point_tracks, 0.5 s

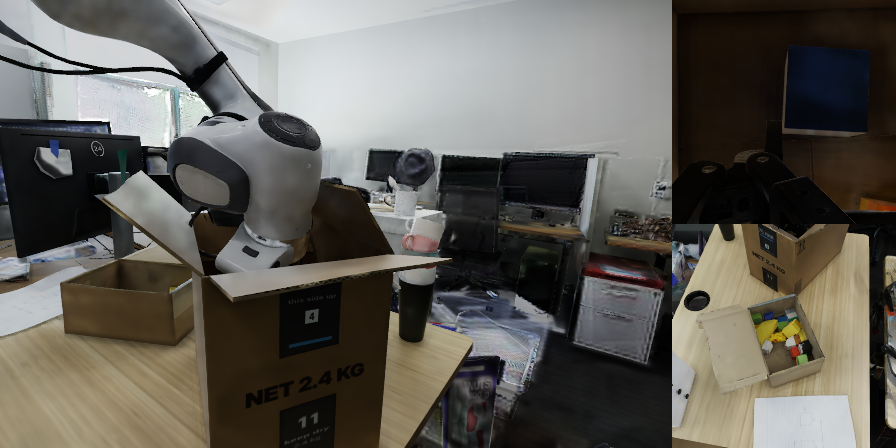R -117 159 588, -20 77 61, 93 -5 37, 62. Camera 382, 5 -98 -20
0: (272.2, 269.4, 0.515)
1: (240.7, 322.8, 0.573)
2: (289.6, 315.2, 0.603)

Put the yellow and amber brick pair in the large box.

0: (261.9, 215.7, 0.479)
1: (234.1, 295.1, 0.509)
2: (281.4, 276.8, 0.561)
